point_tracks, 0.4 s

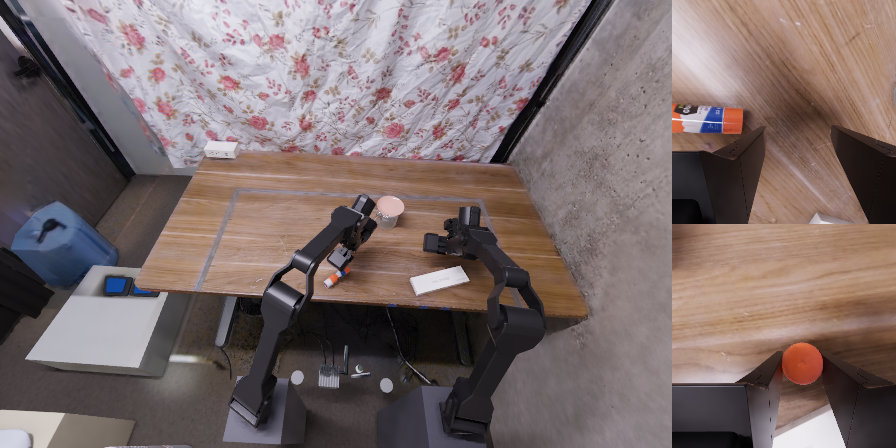R 378 83 953, 5 16 99, 99 14 -8, 22. L 60 84 917, 13 38 91, 61 -76 23, 48. Camera 856, 3 -62 -79
0: (459.7, 245.4, 0.835)
1: (440.0, 247.4, 0.955)
2: (452.5, 249.2, 0.952)
10: (351.4, 237.0, 0.807)
11: (360.5, 241.4, 0.924)
12: (348.1, 257.5, 0.909)

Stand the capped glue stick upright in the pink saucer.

0: (459.7, 245.3, 0.835)
1: (443.3, 247.9, 0.954)
2: (449.2, 248.7, 0.953)
10: (347.2, 240.5, 0.803)
11: (348.7, 247.2, 0.924)
12: (347.9, 266.6, 0.890)
